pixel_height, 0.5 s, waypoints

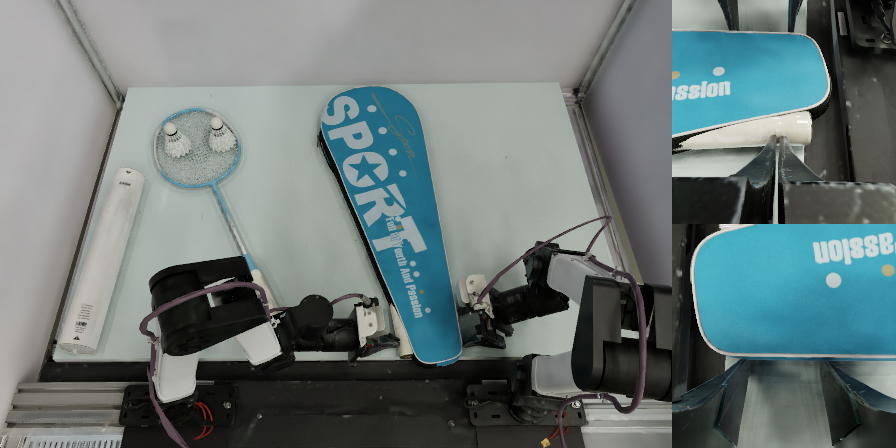R 218 929 321, -80 60 -4, -6 0 100, 56. L 85 918 291, 97 24 7, 8 -2 -100, 0. Camera 947, -2 86 51, 100 2 0

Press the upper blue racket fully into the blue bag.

R449330012507494512501 L411337046505500493500
